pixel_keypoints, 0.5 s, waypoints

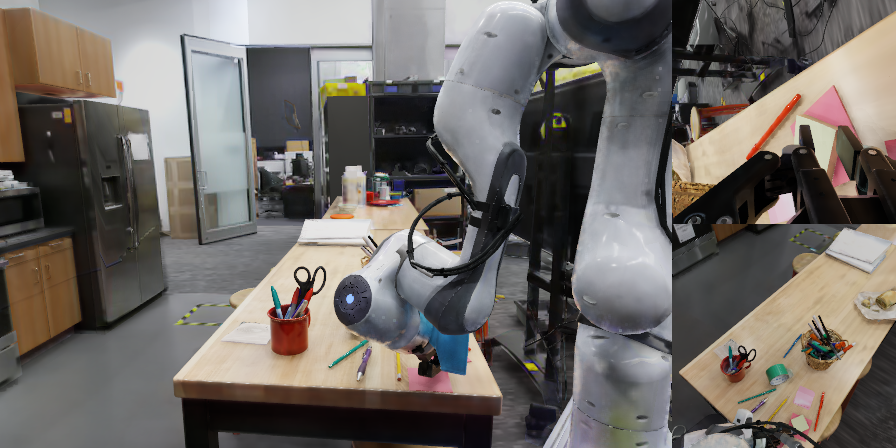R 217 240 832, 58 40 71, -21 92 -34, 21. Camera 421, -1 -98 -18

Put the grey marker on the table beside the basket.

R575611540603623535601649538
